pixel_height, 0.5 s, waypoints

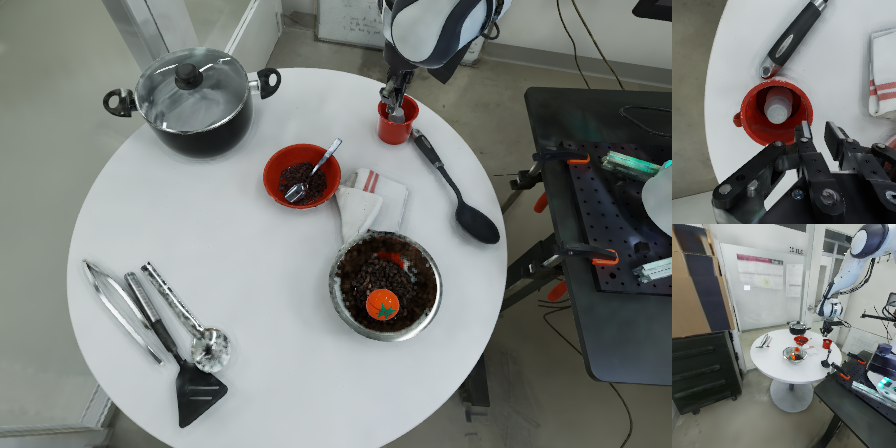R 121 584 571, 0 100 0, -50 0 -87, 17. Camera 718, 0 89 45, 100 0 0

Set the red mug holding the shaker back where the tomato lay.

R394104134501498500501
